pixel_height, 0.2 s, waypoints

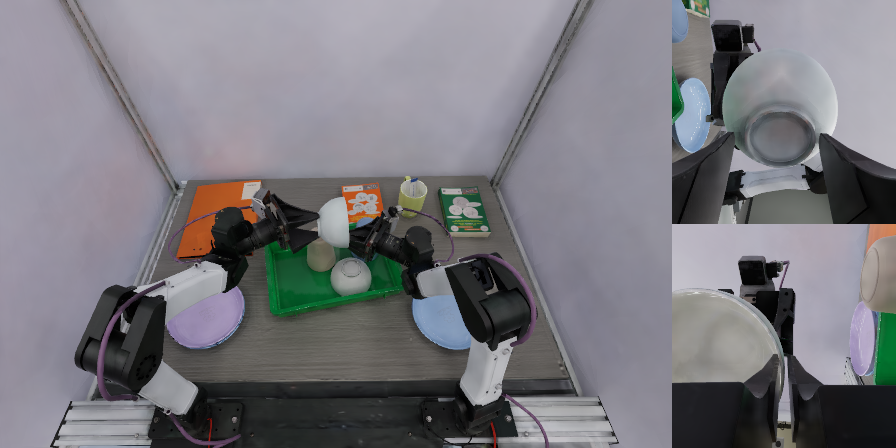R 3 675 497, -87 -9 48, -11 99 -2, 6. L -62 618 489, 86 1 50, 0 -100 1, 64. Camera 882, -1 78 62, 100 2 0

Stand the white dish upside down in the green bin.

R342236207501500500494 L314223266502500500460
